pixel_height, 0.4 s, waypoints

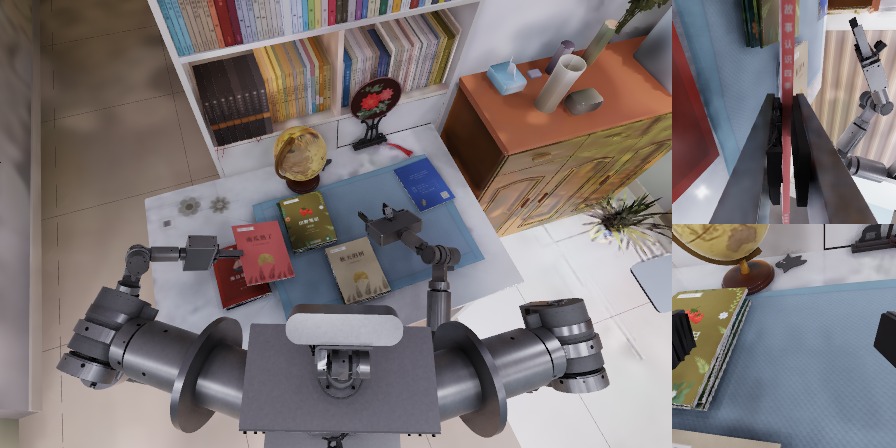R 159 1193 684, -48 45 75, 87 19 44, 96. L -293 1202 520, 90 40 19, 39 -92 9, 5. Camera 1358, 2 88 47, 100 -2 0

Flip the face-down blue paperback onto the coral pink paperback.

R388193134462540555501 L215266126500500501495
